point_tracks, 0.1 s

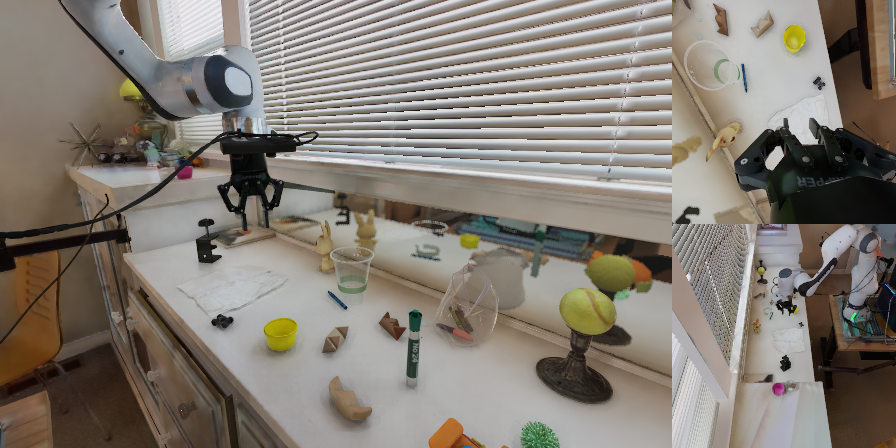R -174 0 718, 6 98 19, -91 13 -40, 42. Camera 366, -2 -96 -27
0: (249.3, 168.0, 0.695)
1: (269.8, 222.3, 0.730)
2: (240.8, 226.2, 0.705)

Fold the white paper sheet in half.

0: (257.9, 173.5, 0.736)
1: (275.7, 224.1, 0.778)
2: (249.6, 228.3, 0.747)
